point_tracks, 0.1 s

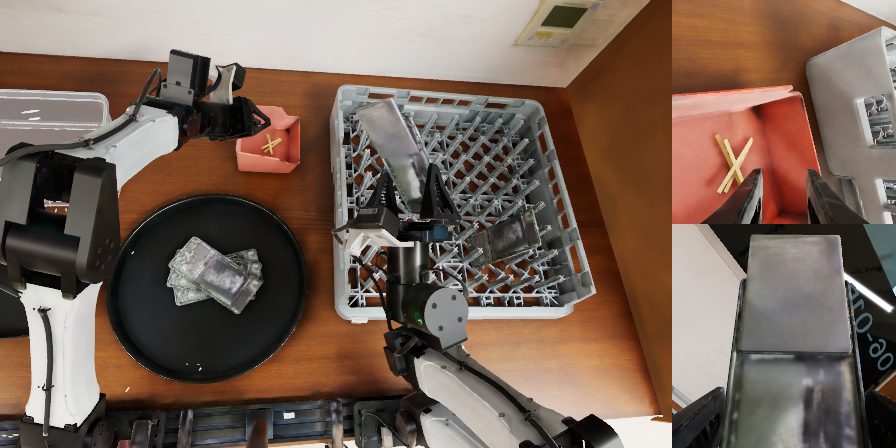R 99 -65 547, 1 -100 3, 70 -1 -71, 73. L -151 -202 798, 57 -14 81, 81 -3 -58, 24. Camera 760, 15 -39 -91
0: (407.6, 264.4, 0.543)
1: (381.7, 179.4, 0.580)
2: (438.3, 172.6, 0.514)
10: (210.5, 118.3, 0.701)
11: (268.3, 120.7, 0.785)
12: (252.7, 124.5, 0.811)

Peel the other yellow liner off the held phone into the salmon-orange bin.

0: (407.4, 264.4, 0.541)
1: (397.1, 179.1, 0.579)
2: (422.6, 172.1, 0.508)
10: (192.9, 98.5, 0.655)
11: (257.7, 104.9, 0.736)
12: (241.3, 105.2, 0.762)
